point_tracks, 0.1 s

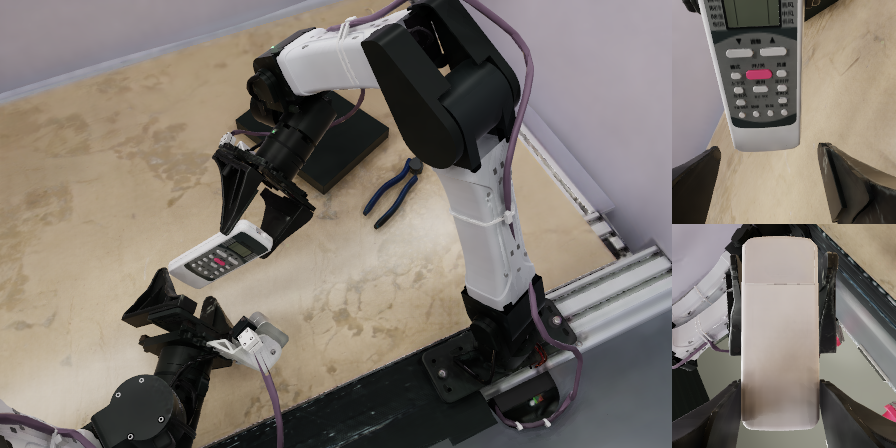R -109 13 664, -56 82 -11, 60 50 63, 54. L -180 84 679, 12 -81 57, 58 52 62, 77. Camera 731, -1 -52 -86
0: (301.7, 153.8, 0.677)
1: (221.6, 219.3, 0.641)
2: (265.4, 249.5, 0.687)
10: (158.5, 389.9, 0.610)
11: (216.8, 310.2, 0.709)
12: (157.0, 274.5, 0.649)

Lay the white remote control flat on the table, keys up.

0: (301.8, 153.9, 0.677)
1: (234.7, 228.4, 0.654)
2: (254.0, 241.6, 0.674)
10: (162.8, 376.8, 0.611)
11: (223.3, 296.7, 0.706)
12: (161.4, 261.1, 0.645)
